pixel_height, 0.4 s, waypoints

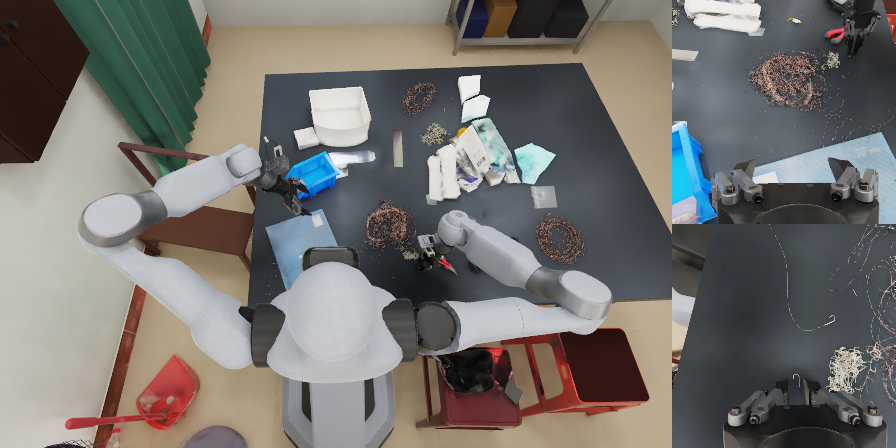R 289 1218 445, -17 98 -4, -25 0 97, 17. L -101 1008 594, 54 84 6, 11 0 -99, 82. Camera 1231, -1 89 46, 100 1 0

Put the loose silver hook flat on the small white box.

R419267010500500500499 L309204223500500500501
